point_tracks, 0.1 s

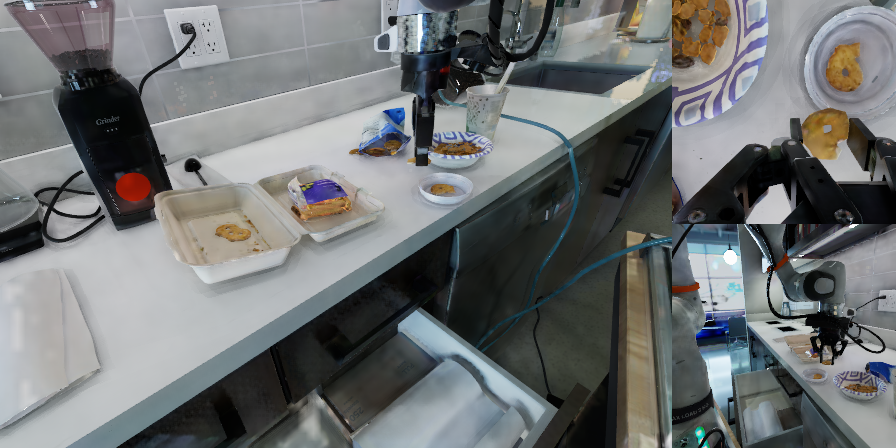R 154 -124 595, 9 84 53, -16 54 -83, 35. Camera 301, -8 -83 -56
0: (424.0, 85.0, 0.531)
1: (420.0, 150.4, 0.618)
2: (421.6, 161.5, 0.572)

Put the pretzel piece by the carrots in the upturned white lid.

0: (444.9, 91.1, 0.510)
1: (436.7, 160.5, 0.585)
2: (438.2, 165.3, 0.568)
